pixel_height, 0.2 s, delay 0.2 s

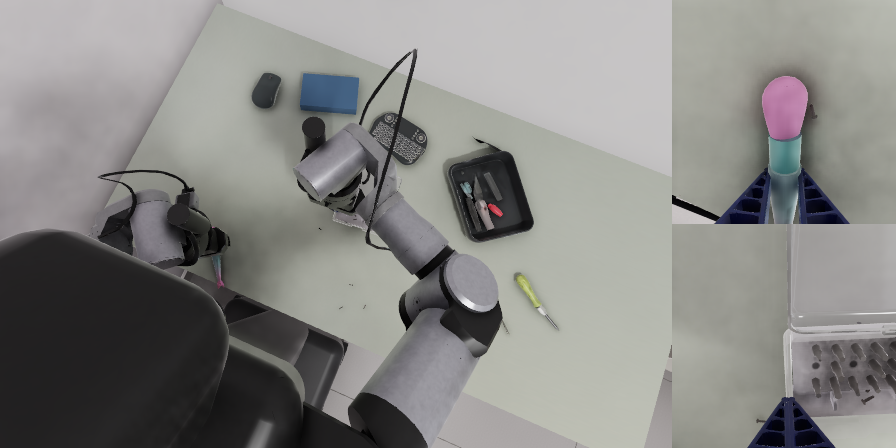R -4 837 173, 0 100 1, 94 0 -34, 2. L -287 868 79, 1 100 1, 98 -1 21, 18. Camera 885, 0 99 16, 100 0 0

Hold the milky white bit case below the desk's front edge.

R337210050500507500498 L214251017500500500482
